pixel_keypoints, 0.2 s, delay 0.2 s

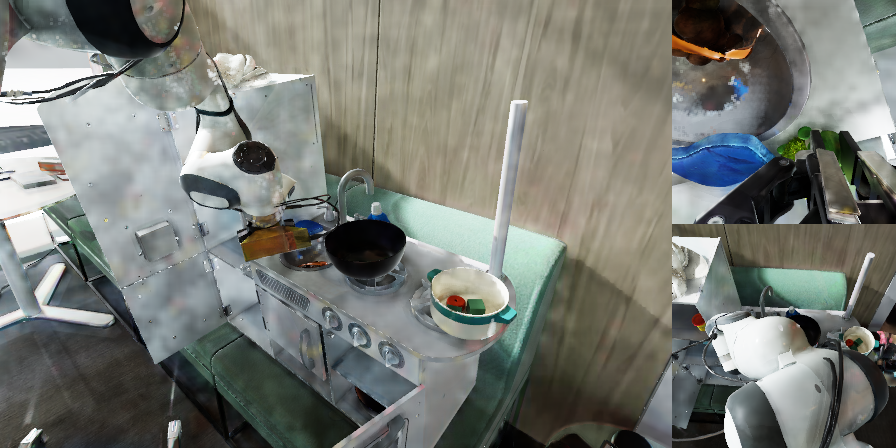R -166 52 913, -9 47 88, -95 21 -21, 18. Camera 880, 0 -90 -43

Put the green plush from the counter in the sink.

R429483480438520478429523482
